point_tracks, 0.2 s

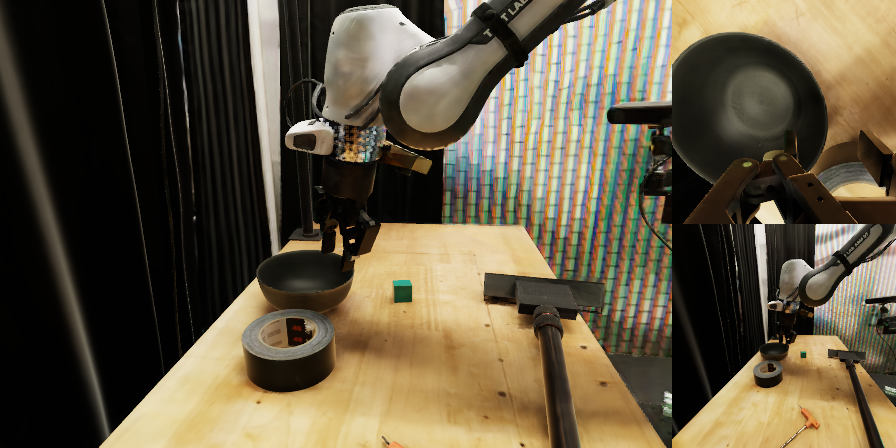R 3 50 647, -10 87 48, 57 45 -69, 46. Camera 364, -4 -95 -30
0: (346.5, 185.3, 0.589)
1: (326.3, 245.6, 0.669)
2: (350.3, 266.8, 0.624)

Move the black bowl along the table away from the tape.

0: (345.8, 200.9, 0.586)
1: (325.5, 259.4, 0.667)
2: (349.7, 281.9, 0.621)
